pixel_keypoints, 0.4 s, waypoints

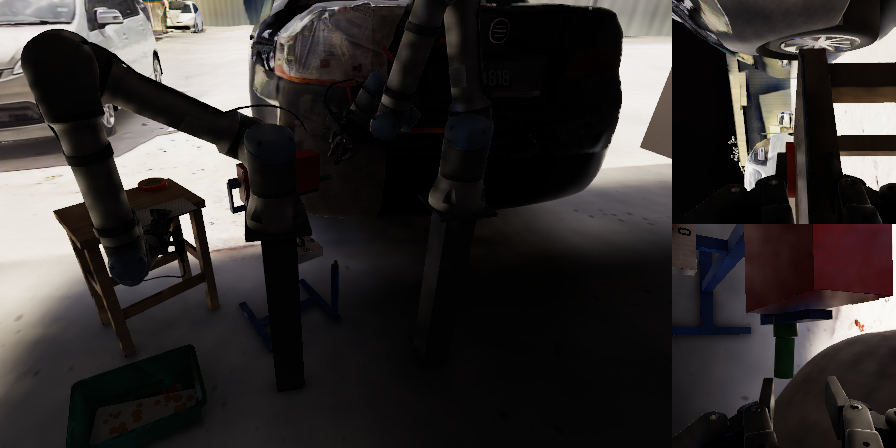R -5 -230 1342, -45 62 64, -49 -77 40, 36. L -541 -24 1247, -5 -49 87, 0 87 49, 26. Camera 1096, 0 -87 -49

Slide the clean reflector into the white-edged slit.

R515361499502408501496394498 L319516504333492498332484509
